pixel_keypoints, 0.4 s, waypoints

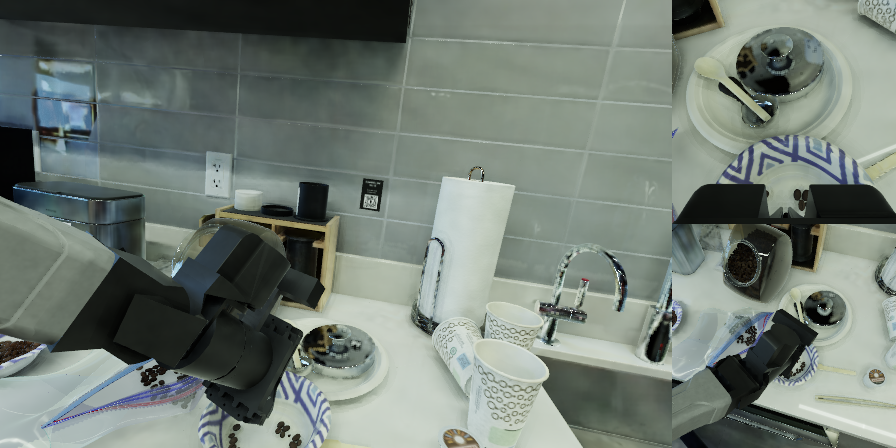R -87 223 394, 27 54 80, 85 25 -46, 3. Camera 342, 11 -97 -20

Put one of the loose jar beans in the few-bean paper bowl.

R366767483418773493439796476
